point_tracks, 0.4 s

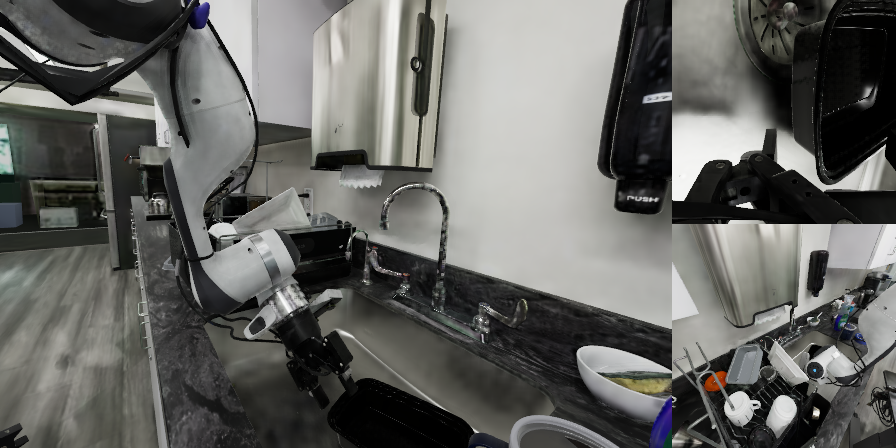R 5 315 519, 55 79 -28, 60 -60 -52, 80. Camera 307, 3 -99 -16
0: (304.4, 339.1, 0.553)
1: (322.7, 406.8, 0.545)
2: (356.7, 390.7, 0.493)

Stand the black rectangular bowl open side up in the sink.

0: (301.0, 269.4, 0.523)
1: (310.1, 341.2, 0.524)
2: (352.4, 322.8, 0.466)
